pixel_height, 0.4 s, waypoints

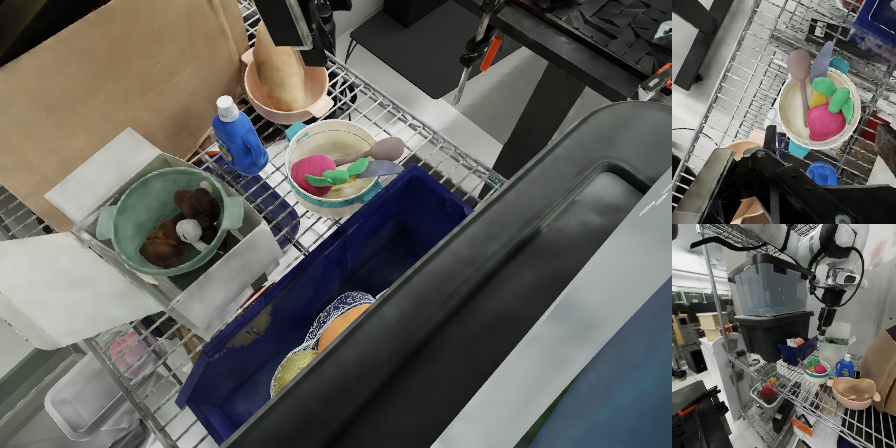R -12 309 360, 25 97 -7, -31 1 -95, 70. Camera 546, -1 89 45, 100 1 0

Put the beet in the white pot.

done
